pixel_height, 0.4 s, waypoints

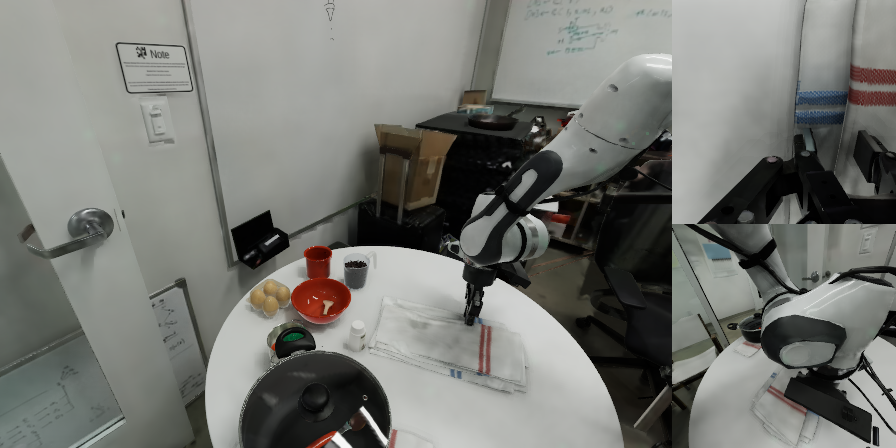R 356 613 648, -4 99 -14, -29 -15 -94, 34. Camera 631, 0 46 89, 100 -1 0

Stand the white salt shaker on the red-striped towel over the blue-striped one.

R472293104501500501505
